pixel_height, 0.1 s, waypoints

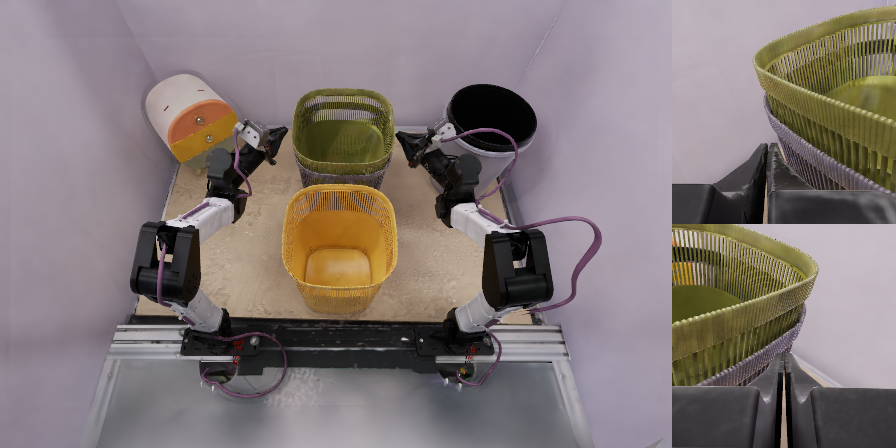R 170 653 616, -64 -23 74, 77 -17 61, 0. L -129 649 627, 63 -24 74, 78 20 -60, 0. Camera 952, 1 88 48, 100 -1 0

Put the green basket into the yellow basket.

R390131302503500498500 L296129304501502501500
